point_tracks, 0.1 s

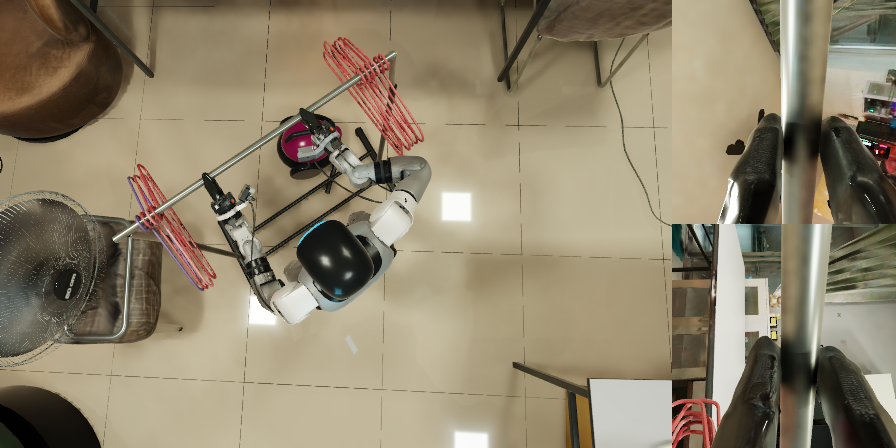R -86 -287 1211, -66 -75 7, 1 -10 -99, 19. L -331 -119 1189, -47 -81 -35, -26 -25 93, 19. Camera 2103, -6 -16 -98
0: (333.5, 147.7, 1.203)
1: (303.4, 116.1, 1.230)
2: (302.6, 111.1, 1.192)
10: (231.8, 216.0, 1.231)
11: (206.1, 176.3, 1.207)
12: (206.1, 178.7, 1.170)

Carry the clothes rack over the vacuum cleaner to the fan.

0: (333.8, 147.8, 1.194)
1: (303.3, 114.8, 1.212)
2: (302.8, 112.1, 1.193)
10: (231.5, 216.5, 1.221)
11: (205.3, 177.2, 1.188)
12: (205.3, 178.5, 1.169)
